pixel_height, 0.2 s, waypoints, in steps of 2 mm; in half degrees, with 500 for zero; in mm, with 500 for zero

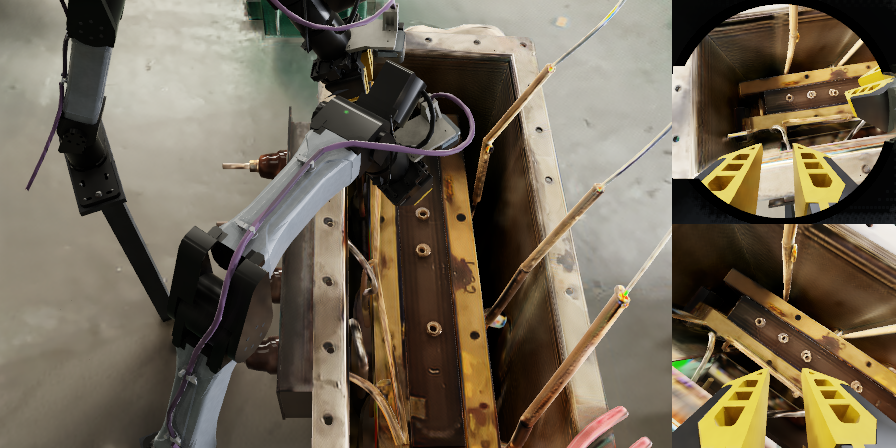R 107 839 575, 41 86 29, 57 0 -82, 27. L 42 789 713, 51 85 -8, -15 0 -99, 27. Camera 1702, 0 86 51, 100 0 0

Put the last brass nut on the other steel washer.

R410181429499500500500 L364084456500500500499
